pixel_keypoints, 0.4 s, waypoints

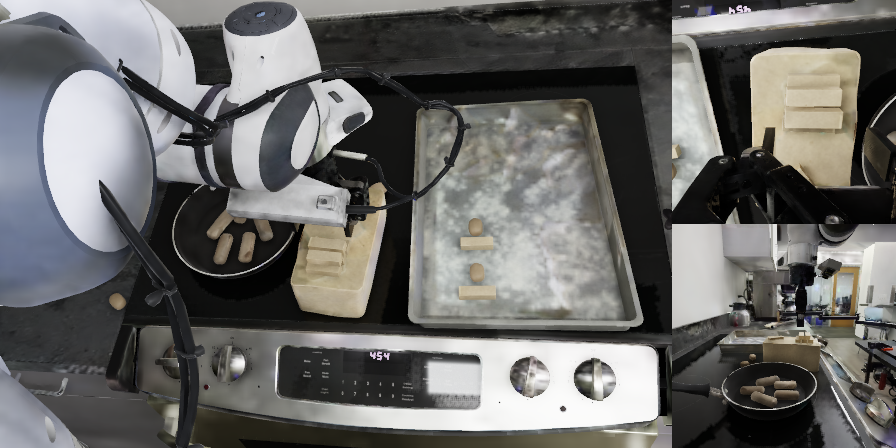R -18 3 918, 15 58 80, -96 -9 25, 71. Camera 872, -17 -58 -80

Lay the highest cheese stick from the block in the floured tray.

R470427514522517509456506514
